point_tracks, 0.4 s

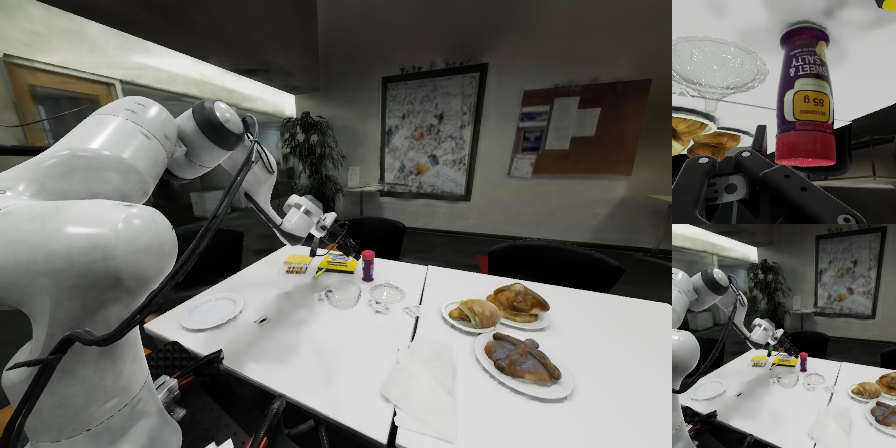R 92 121 952, 79 60 15, 4 -29 96, 89. Camera 494, -3 -96 -28
0: (335.4, 236.7, 0.934)
1: (360.1, 260.3, 0.900)
2: (358.6, 249.1, 1.004)

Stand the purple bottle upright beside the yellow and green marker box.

0: (327.9, 228.1, 0.913)
1: (352.7, 252.2, 0.878)
2: (351.9, 241.8, 0.982)
